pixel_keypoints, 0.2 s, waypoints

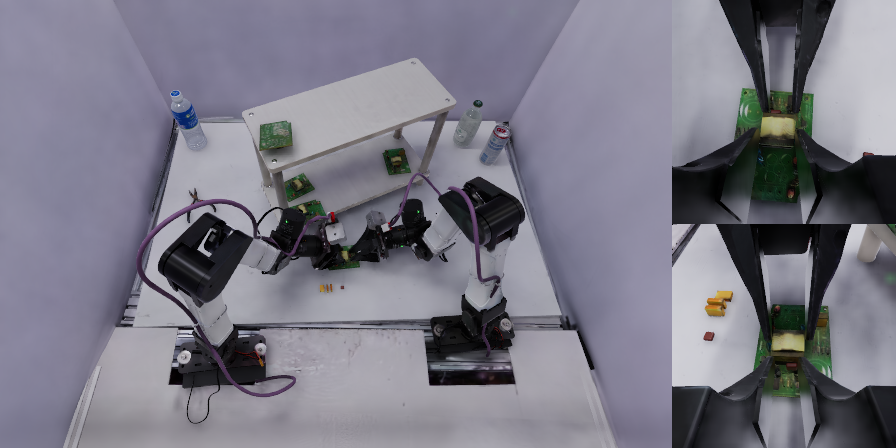R 48 81 1008, -97 24 5, -18 -83 52, 18. L 12 82 1001, 88 7 46, 19 84 -50, 28. Camera 941, 1 -51 -86

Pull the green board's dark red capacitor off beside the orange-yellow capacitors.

R560527499519552501516536497 L464544500505554503504538496
